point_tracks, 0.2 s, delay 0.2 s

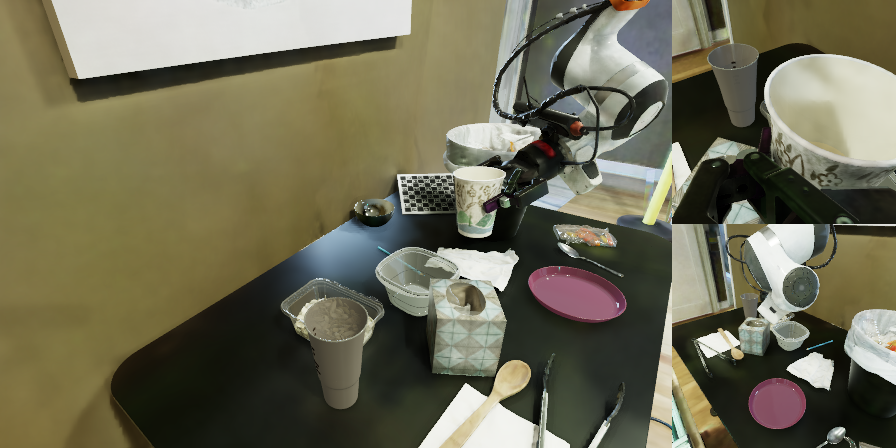R 250 -46 711, -88 48 0, -24 -45 86, 80. Camera 581, -5 -88 -47
0: (530.2, 167.1, 0.710)
1: (488.5, 210.4, 0.668)
2: (458.5, 188.6, 0.754)

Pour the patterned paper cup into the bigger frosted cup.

0: (454.5, 176.9, 0.681)
1: (417.9, 228.5, 0.624)
2: (385.2, 205.3, 0.706)
